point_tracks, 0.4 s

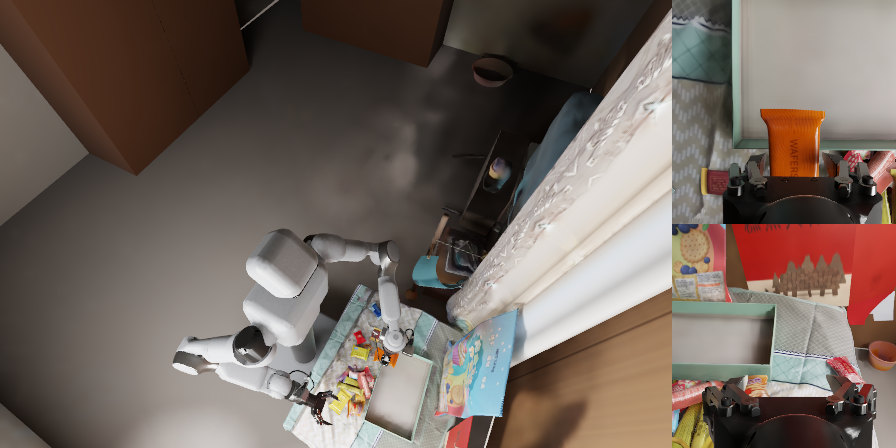R 5 786 1510, 77 55 33, -35 79 -51, 88. L 229 617 1688, -1 56 83, -36 77 -52, 64. Camera 1858, 0 -54 -84
0: (314.5, 402.1, 1.471)
1: (341.6, 400.0, 1.538)
2: (332.6, 427.4, 1.482)
10: (388.8, 350.2, 1.588)
11: (382.7, 365.9, 1.666)
12: (387.8, 348.5, 1.710)

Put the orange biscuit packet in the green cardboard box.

10: (416.3, 360.6, 1.571)
11: (409.0, 375.2, 1.652)
12: (413.9, 358.0, 1.693)
